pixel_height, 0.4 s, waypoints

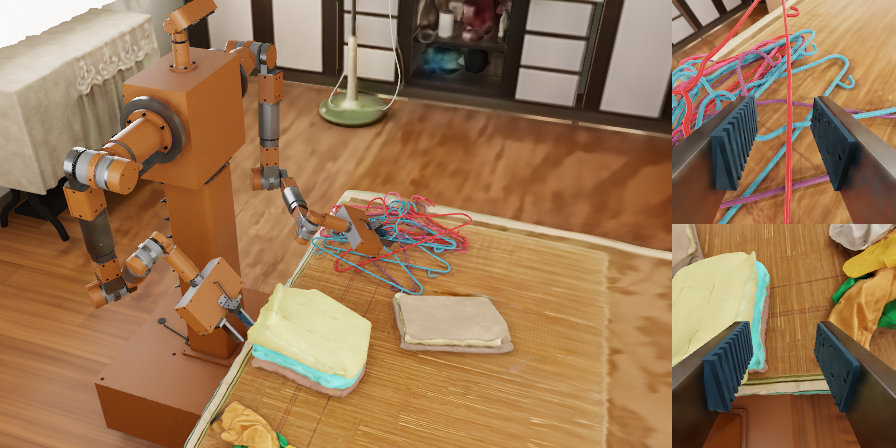R -219 1128 1212, 58 81 -9, -39 17 -90, 41. L 152 1242 1737, 73 54 41, 35 21 -91, 34. Camera 1350, 0 56 83, 100 0 0

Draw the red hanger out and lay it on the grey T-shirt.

R242329222500500500501 L402246063500500500499
